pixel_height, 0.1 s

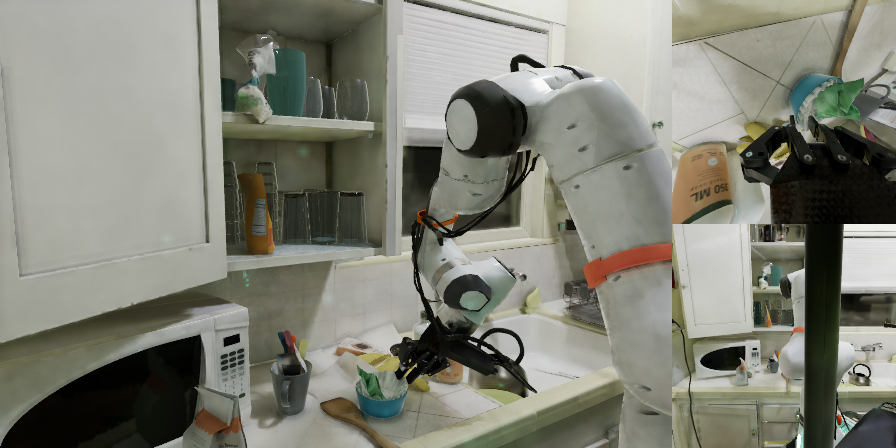R 160 452 964, -57 79 23, -81 -49 -32, 30. Camera 523, 0 10 100, 100 1 0

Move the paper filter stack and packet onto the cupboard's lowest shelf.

R405375071500500500497
